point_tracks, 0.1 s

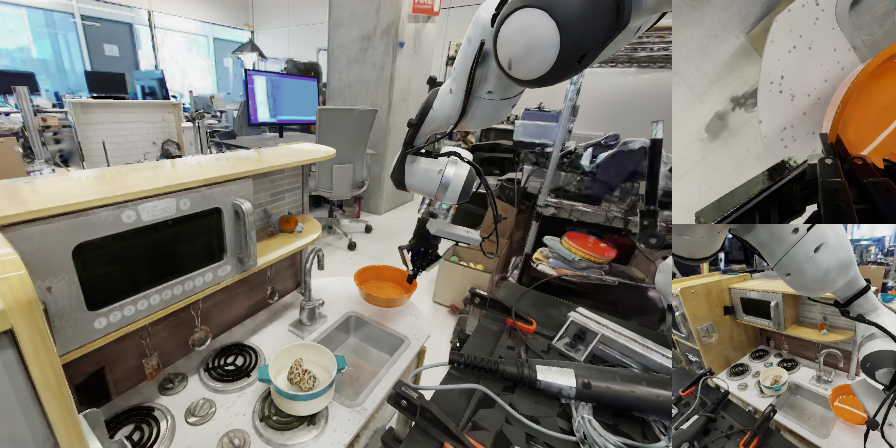R 198 146 863, -28 94 20, -92 -20 -34, 3. Camera 604, 4 -93 -37
0: (426.8, 237.0, 0.839)
1: (415.1, 280.1, 0.867)
2: (407.7, 278.8, 0.859)

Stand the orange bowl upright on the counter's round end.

0: (429.3, 236.6, 0.877)
1: (416.6, 277.6, 0.905)
2: (410.4, 276.3, 0.898)
